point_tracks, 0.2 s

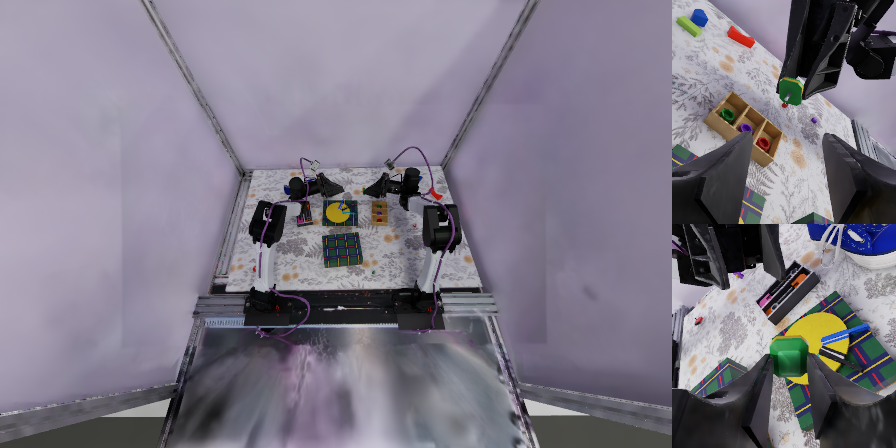R 137 -151 987, -95 -22 22, 29 -40 87, 25. L 20 -161 980, 95 -30 -2, 8 34 -94, 49. Camera 958, -2 -50 -86
0: (393.6, 195.4, 0.961)
1: (365.7, 191.6, 0.967)
2: (367.4, 188.9, 1.006)
10: (314.7, 196.0, 0.983)
11: (341.2, 189.4, 0.948)
12: (339.7, 186.5, 1.013)

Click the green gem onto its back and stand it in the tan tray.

0: (394.9, 202.4, 0.935)
1: (366.7, 200.9, 0.970)
2: (367.8, 199.5, 0.986)
10: (307.0, 203.2, 0.973)
11: (334.2, 195.9, 0.958)
12: (330.8, 194.3, 1.024)
